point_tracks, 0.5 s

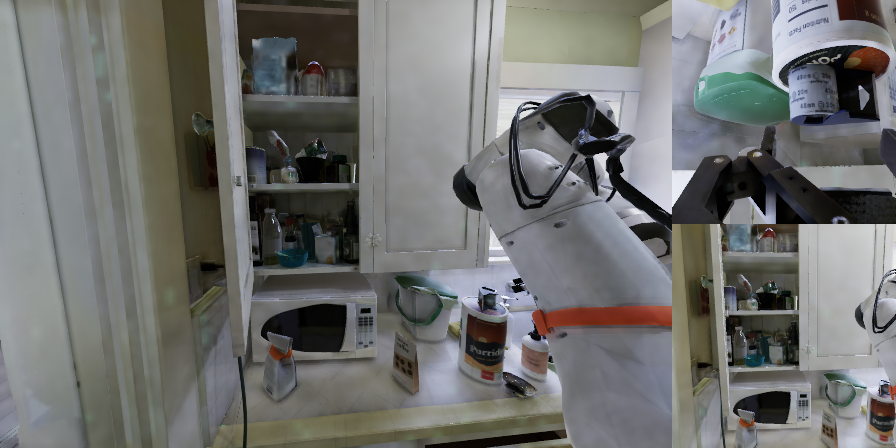R 567 196 670, -63 49 60, -67 5 -74, 73. Camera 593, -1 -99 -11
0: (562.5, 272.4, 0.598)
1: (514.9, 281.9, 0.705)
2: (513.7, 289.9, 0.636)

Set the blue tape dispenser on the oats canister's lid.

0: (564.4, 272.3, 0.596)
1: (516.5, 281.7, 0.704)
2: (515.2, 289.7, 0.635)
